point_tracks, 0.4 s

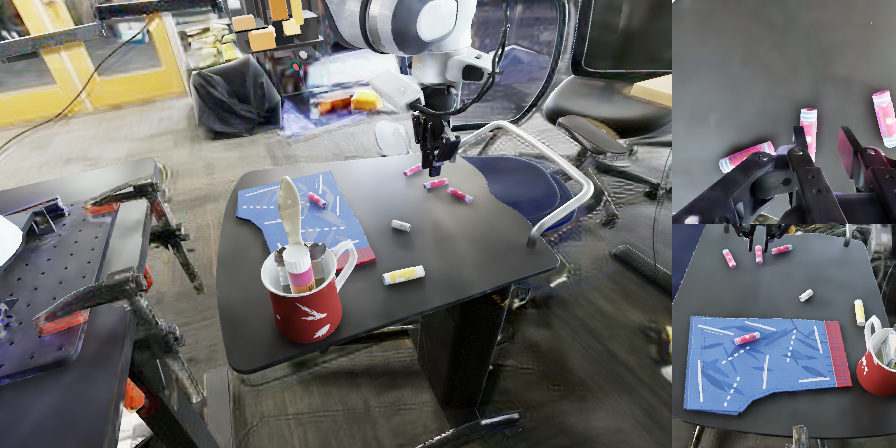R 183 -111 718, 8 79 61, -28 -57 77, 27. Camera 414, -9 -78 -61
0: (436.0, 105.1, 0.644)
1: (437.1, 171.9, 0.699)
2: (425.4, 160.9, 0.736)

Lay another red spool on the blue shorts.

0: (440.1, 108.6, 0.645)
1: (440.4, 175.0, 0.701)
2: (428.4, 163.8, 0.737)
